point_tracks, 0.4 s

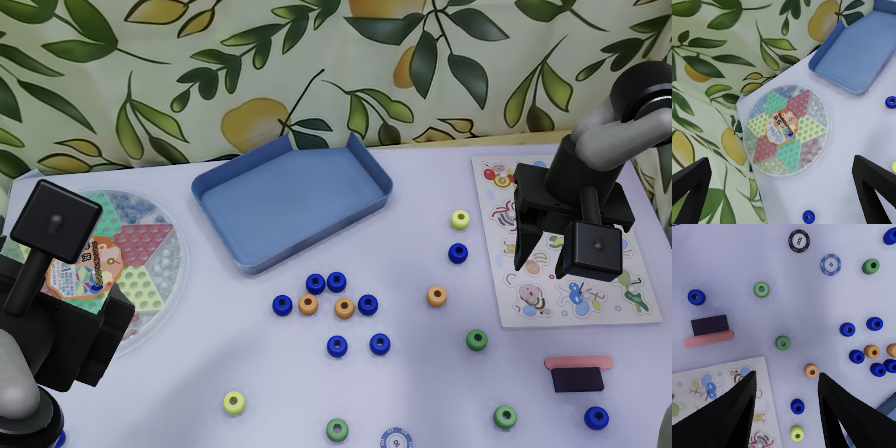R 207 39 656, -15 77 61, -98 -19 0, 39. L -225 39 517, -8 -36 93, 87 43 24, 89. Camera 827, 0 -53 -85
0: (587.0, 164.2, 0.582)
1: (569.3, 268.5, 0.656)
2: (511.6, 257.1, 0.656)
10: (-7.7, 355.2, 0.406)
11: (119.5, 299.9, 0.531)
12: (-14.2, 243.7, 0.504)

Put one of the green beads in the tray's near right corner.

0: (553.4, 194.7, 0.621)
1: (542.8, 285.5, 0.700)
2: (487.6, 271.3, 0.705)
